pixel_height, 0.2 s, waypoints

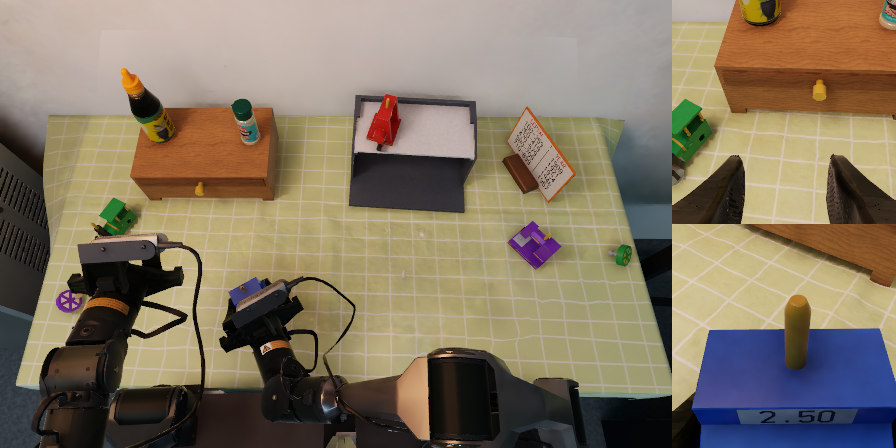R -157 768 203, -38 49 78, 88 -8 48, 64. L -294 614 233, -10 55 83, 99 6 8, 34. Camera 861, -1 91 40, 100 1 0

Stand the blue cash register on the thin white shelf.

R244305138506491498459 L141249247500500500501
